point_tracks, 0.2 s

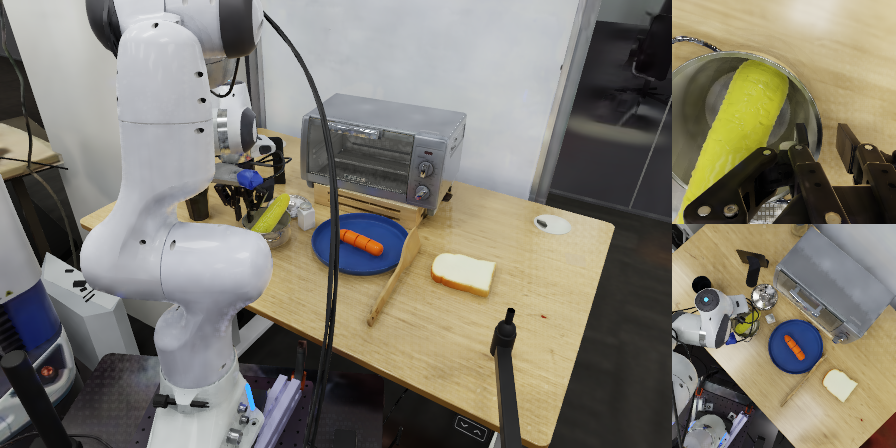R -231 -18 1256, 0 83 56, -96 -16 24, 29. Camera 736, 0 -83 -56
0: (239.4, 174.5, 1.189)
1: (253.4, 218.2, 1.250)
2: (235.7, 215.1, 1.261)

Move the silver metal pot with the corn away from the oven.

0: (240.6, 178.1, 1.189)
1: (254.6, 221.6, 1.250)
2: (237.0, 218.6, 1.262)
